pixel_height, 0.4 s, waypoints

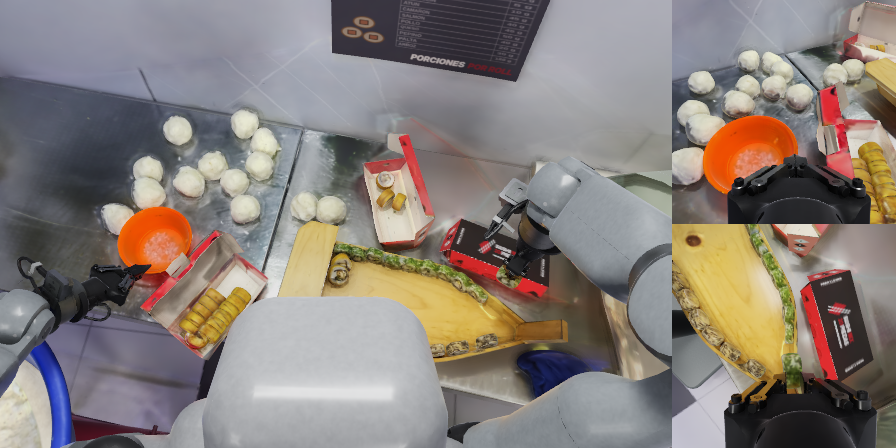R 313 995 372, 3 100 -1, 64 -1 76, 18. L -391 1107 431, 46 64 61, 80 0 -60, 0. Camera 1253, -1 90 43, 100 1 0

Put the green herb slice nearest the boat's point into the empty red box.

R486248247494450487499 L148267146
